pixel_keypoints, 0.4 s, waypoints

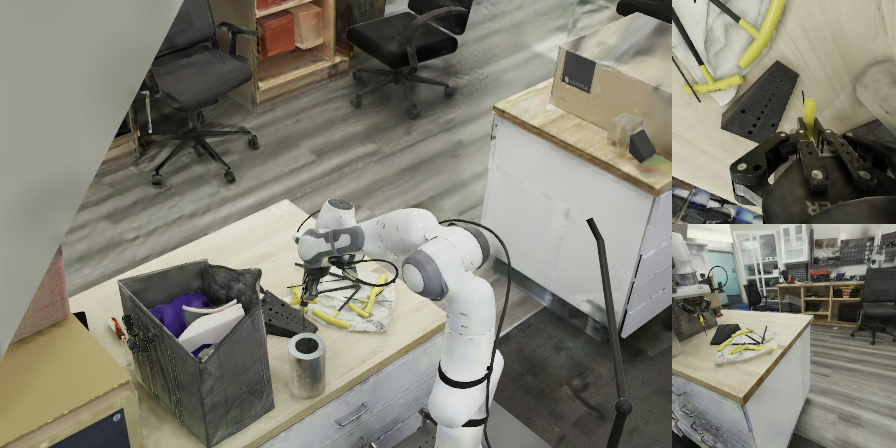R -89 216 2537, -29 79 55, 10 59 -80, 13. Camera 1827, 1 -81 -59

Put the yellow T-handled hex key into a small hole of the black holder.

R479561509467603508467611513
